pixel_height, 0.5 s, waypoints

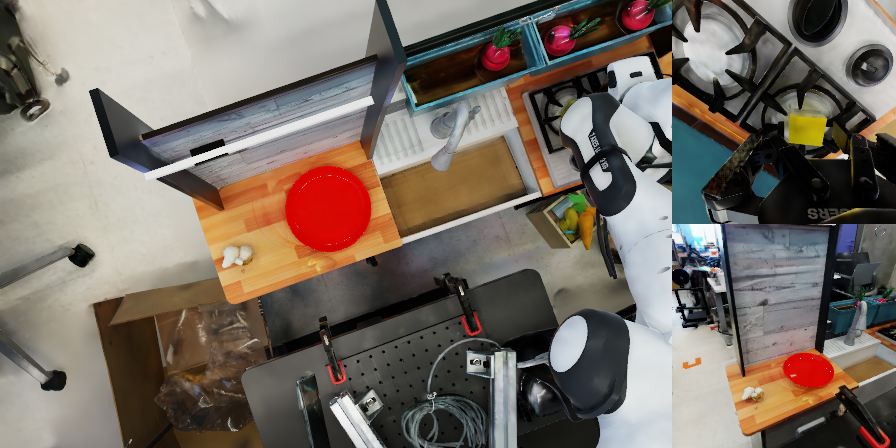R 506 1088 277, -7 98 20, -54 13 -83, 61. Camera 1248, 0 100 5, 100 0 0

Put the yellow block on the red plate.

R578113157501500500491
